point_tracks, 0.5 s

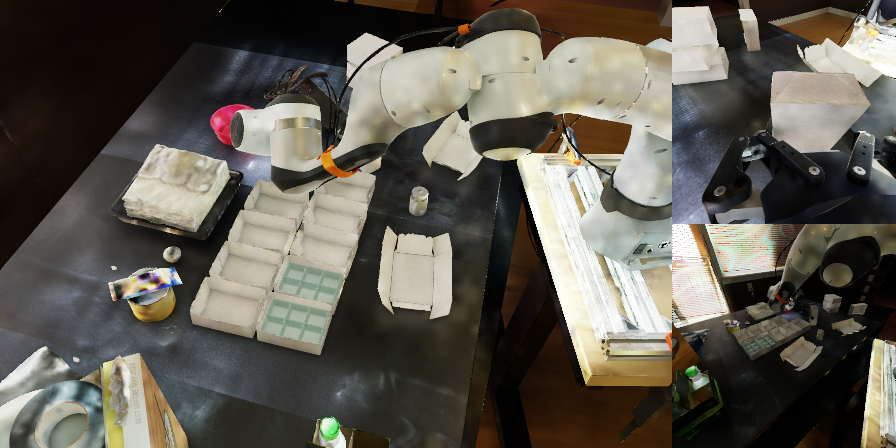R 60 -185 1287, 73 -3 68, 54 63 -55, 84. Camera 916, 0 -65 -76
0: (323.3, 140.4, 1.205)
1: (349.5, 131.9, 1.315)
2: (374.9, 156.8, 1.258)

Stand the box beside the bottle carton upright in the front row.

0: (323.4, 139.7, 1.203)
1: (349.1, 130.8, 1.315)
2: (375.6, 156.7, 1.255)
